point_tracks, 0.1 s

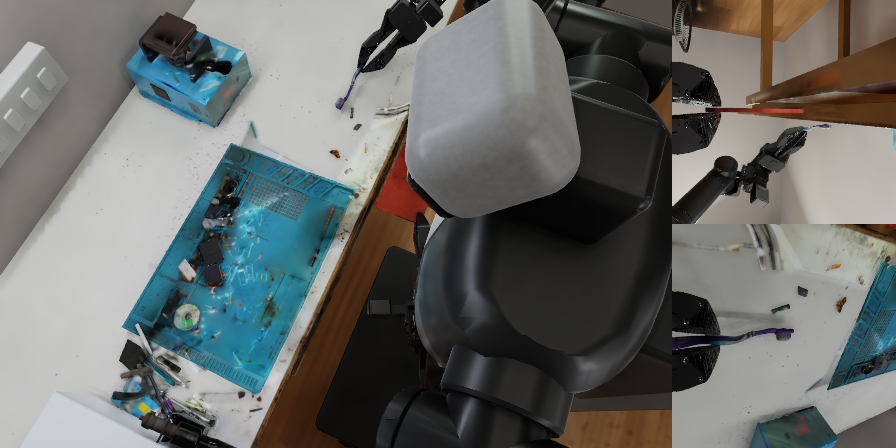R 62 -360 1125, -66 57 49, -75 -57 -34, 10. L 178 -12 1049, -7 -93 37, 0 -37 -93, 4. Camera 959, 0 -36 -93
0: (401.2, 26.1, 1.067)
1: (367.8, 70.7, 1.131)
2: (358.3, 61.8, 1.120)
10: (427.5, 272.6, 1.004)
11: (420.4, 216.1, 1.037)
12: (418.7, 220.5, 1.060)

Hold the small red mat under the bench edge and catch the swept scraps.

0: (401.2, 26.1, 1.067)
1: (366.2, 69.3, 1.129)
2: (359.9, 63.3, 1.122)
10: (429.2, 267.8, 1.011)
11: (422.3, 212.2, 1.046)
12: (420.8, 215.8, 1.065)
